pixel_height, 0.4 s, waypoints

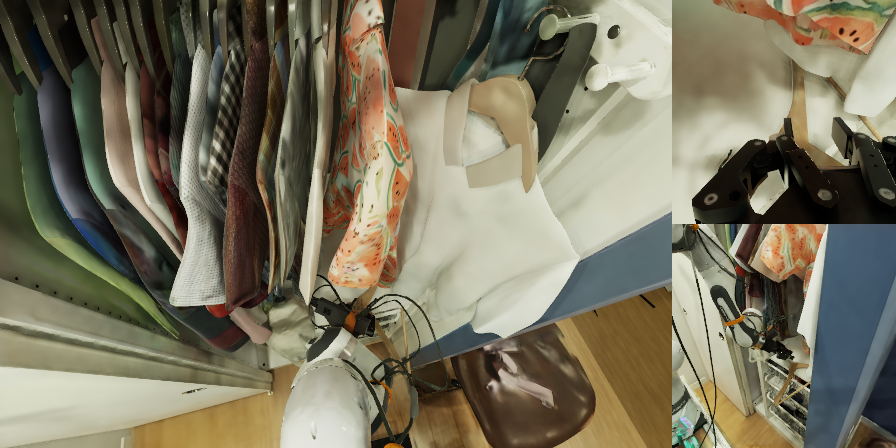R 82 945 237, 42 56 72, 90 -12 -43, 43. Camera 1036, 0 88 48, 100 -1 0

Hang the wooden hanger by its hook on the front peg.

R371292041496510517501
